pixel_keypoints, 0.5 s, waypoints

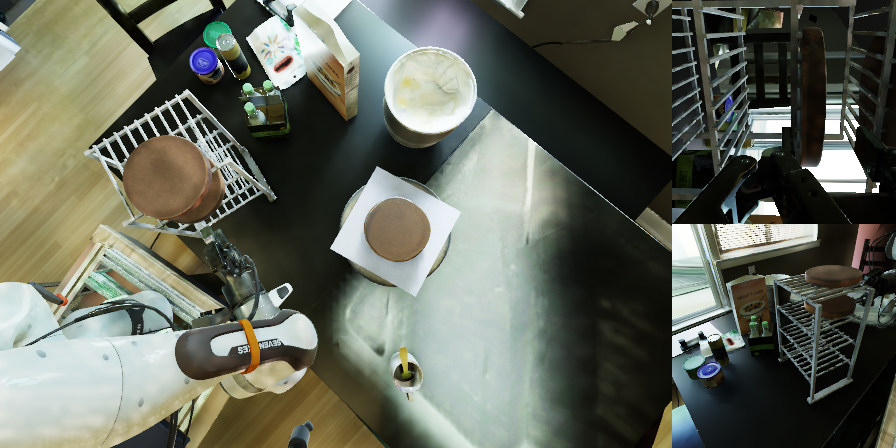R -264 19 685, -53 -83 17, -7 -15 -99, 50. Camera 968, -4 -11 -99

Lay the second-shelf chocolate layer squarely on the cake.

R392552522373485519357477511
